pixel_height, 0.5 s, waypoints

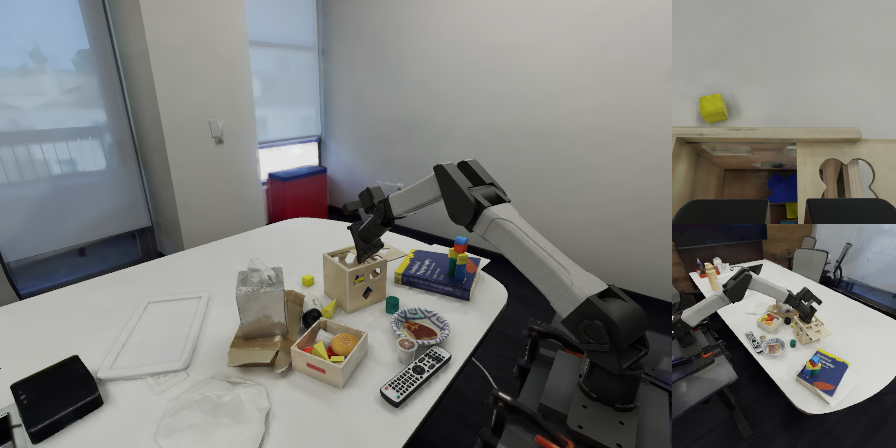R 63 480 941, -39 71 58, 84 2 54, 0. Camera 602, -1 36 93, 100 2 0

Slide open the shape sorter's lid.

R367261117500502499500
